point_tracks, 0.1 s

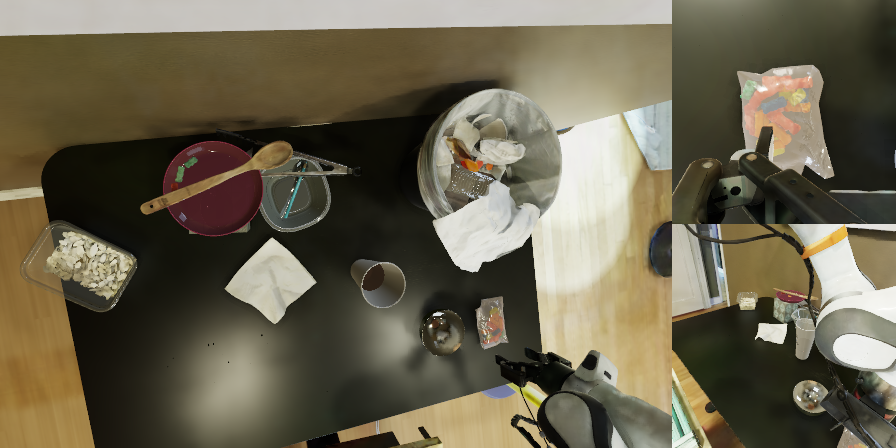R 439 327 818, -24 -4 97, -97 11 -23, 83. Camera 821, 21 5 -98
0: (554.3, 379.2, 0.701)
1: (528.8, 350.9, 0.830)
2: (494.2, 359.3, 0.806)

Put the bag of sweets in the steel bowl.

0: (549.8, 374.8, 0.741)
1: (529.0, 347.6, 0.869)
2: (493.3, 356.7, 0.848)
